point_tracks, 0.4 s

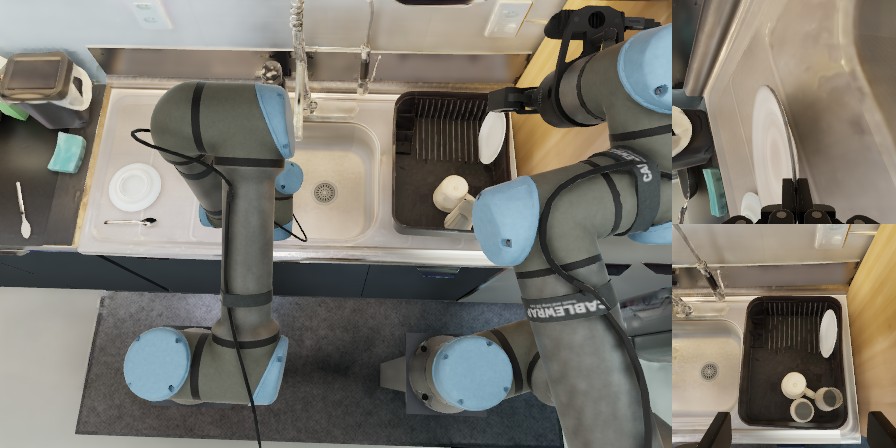R 288 -176 694, 1 -16 99, 100 3 0, 88. L -326 -177 1262, -70 -24 68, 48 55 69, 4. Camera 1204, -1 -31 -95
0: (566.7, 97.6, 0.576)
1: (492.1, 105.5, 0.695)
2: (563.9, 107.8, 0.694)
10: (240.9, 165.6, 1.181)
11: (219.3, 161.8, 1.271)
12: (213.5, 156.1, 1.254)

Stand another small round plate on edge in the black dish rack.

10: (243.9, 167.5, 1.171)
11: (221.3, 162.7, 1.259)
12: (216.5, 158.0, 1.245)
